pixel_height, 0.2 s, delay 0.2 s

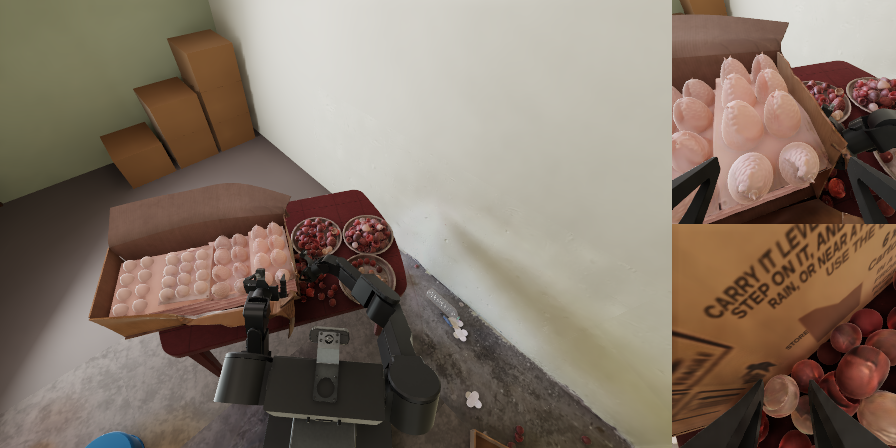R -141 1159 621, -71 70 0, 39 39 84, 35. L -232 920 493, 5 36 93, 100 -1 -5, 99. Camera 1204, 1 78 63, 100 -1 0

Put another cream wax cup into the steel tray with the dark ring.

R303279034499498499500
